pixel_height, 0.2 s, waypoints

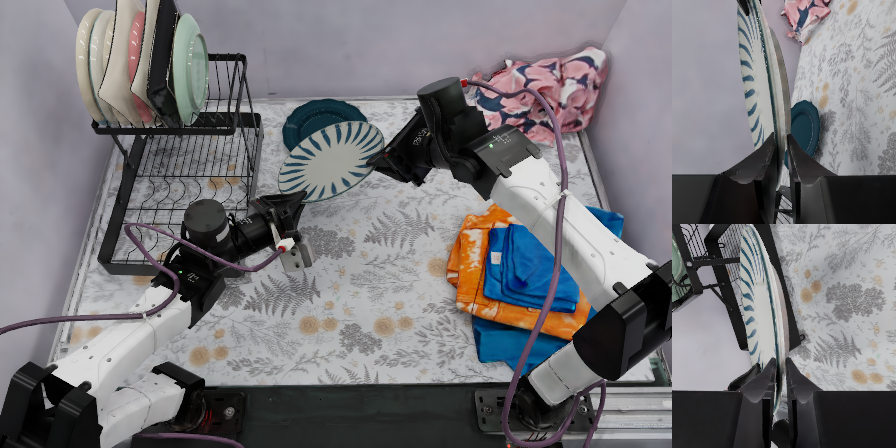R 51 673 527, -46 65 61, 62 72 -30, 6. L -74 717 483, 83 9 55, 21 86 -47, 6. Camera 964, -2 86 52, 100 2 0

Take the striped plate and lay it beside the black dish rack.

R375159296500499501494 L305200246501502499522
